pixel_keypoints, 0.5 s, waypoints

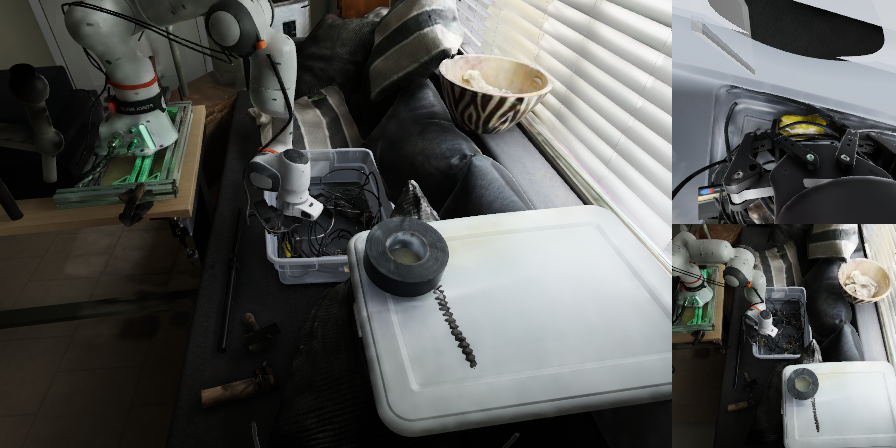R -149 84 1334, -12 78 62, -38 -61 69, 87. Camera 624, 0 -75 -66

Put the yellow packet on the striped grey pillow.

R455489493457546500450521487
